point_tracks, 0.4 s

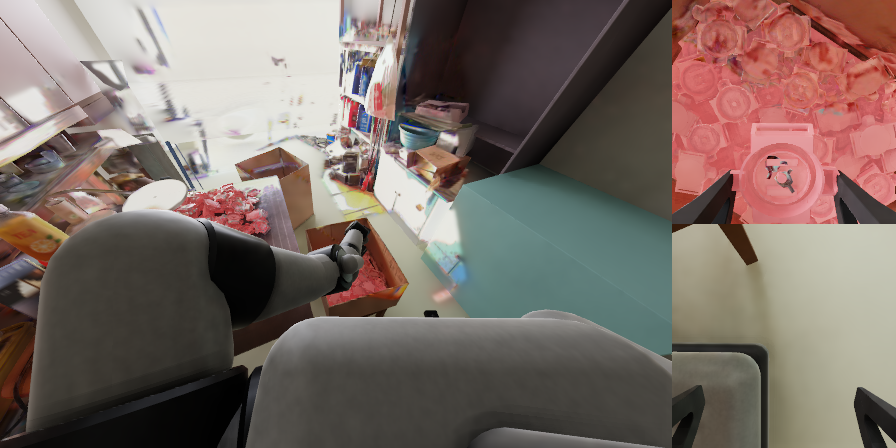R 332 439 705, -1 37 93, 100 2 1, 89. L 80 139 850, 16 51 85, 77 47 -42, 57. Base. Camera 525, 1 -69 -72
0: (441.5, 348.9, 0.594)
1: (409.9, 340.9, 0.705)
2: (438.9, 341.3, 0.706)
10: (351.4, 243.5, 0.748)
11: (360.7, 259.4, 0.834)
12: (346.9, 250.2, 0.866)
base: (0.000, 0.000, 0.000)

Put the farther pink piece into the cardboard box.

0: (441.4, 348.8, 0.596)
1: (410.0, 340.7, 0.707)
2: (438.9, 341.2, 0.708)
10: (350.7, 249.0, 0.777)
11: (359.4, 263.2, 0.864)
12: (347.1, 254.7, 0.894)
